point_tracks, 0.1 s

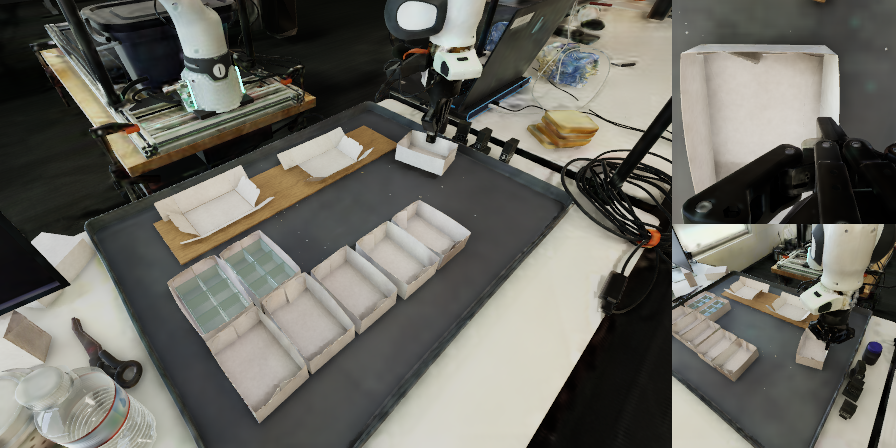R 234 -212 801, 1 70 71, 57 -59 58, 2. Camera 469, 1 -70 -72
0: (442.0, 89.3, 0.716)
1: (429.2, 139.9, 0.795)
2: (432.8, 136.0, 0.807)

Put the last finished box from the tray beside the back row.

0: (439.5, 83.5, 0.711)
1: (426.3, 134.5, 0.791)
2: (429.7, 130.9, 0.803)
